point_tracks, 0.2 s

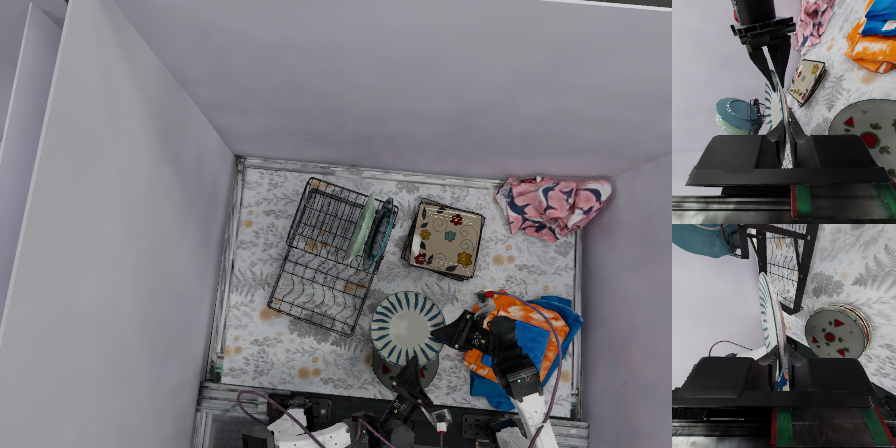R 265 281 1222, -69 -30 66, 61 25 75, 12. L 208 360 1216, 60 -76 26, 35 54 76, 6. Camera 1533, 0 -15 -99
0: (478.4, 353.7, 1.143)
1: (434.6, 331.3, 1.210)
2: (440.1, 332.2, 1.235)
10: (389.9, 402.3, 1.184)
11: (417.2, 364.3, 1.226)
12: (414.9, 361.0, 1.206)

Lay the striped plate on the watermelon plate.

0: (479.1, 353.4, 1.142)
1: (436.2, 331.0, 1.213)
2: (439.6, 331.5, 1.229)
10: (389.5, 402.0, 1.184)
11: (418.6, 366.6, 1.241)
12: (413.1, 358.4, 1.192)
